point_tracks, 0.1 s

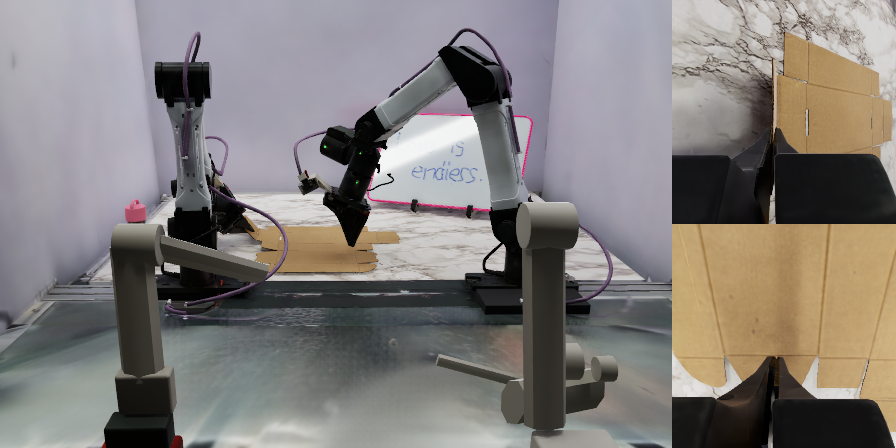R 29 30 1337, -38 89 23, -2 -26 97, 0. L -209 6 1452, 39 21 90, 74 -65 -17, 1. Camera 461, 0 -96 -29
0: (371.0, 187.6, 1.309)
1: (349.3, 239.0, 1.327)
2: (349.0, 236.4, 1.347)
10: (218.9, 215.1, 1.345)
11: (250.6, 223.6, 1.451)
12: (244.3, 229.3, 1.454)

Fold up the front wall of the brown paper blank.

0: (367.4, 185.0, 1.314)
1: (343.7, 234.9, 1.336)
2: (343.5, 232.1, 1.355)
10: (218.3, 214.6, 1.345)
11: (249.7, 223.2, 1.451)
12: (243.6, 228.6, 1.455)
